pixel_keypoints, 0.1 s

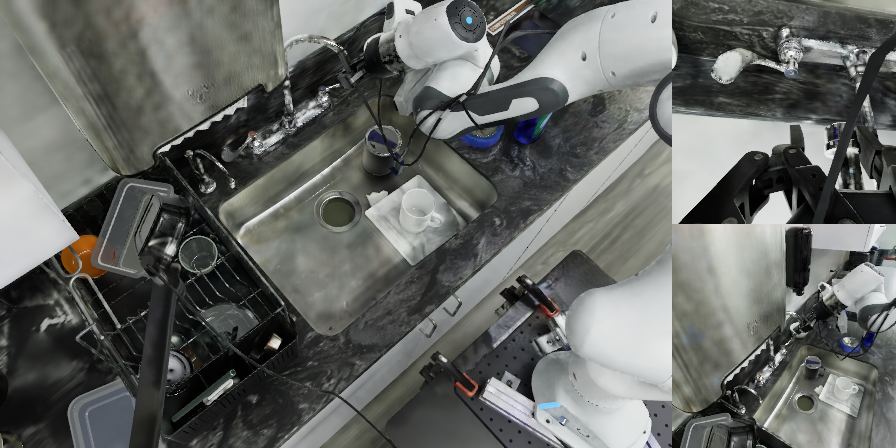R 25 -314 1124, -50 -2 87, -64 69 -35, 40. Camera 1209, 1 -46 -89

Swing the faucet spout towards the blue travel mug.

R545252499520261498504284500
